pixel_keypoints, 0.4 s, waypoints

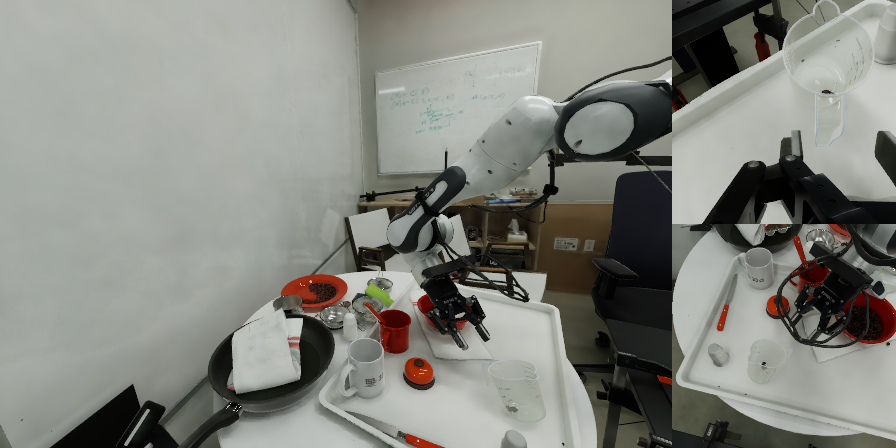R 322 272 623, 33 72 -62, -94 23 -23, 58. Camera 528, -7 -97 -25

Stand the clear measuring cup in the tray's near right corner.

R620631451665698446639714446
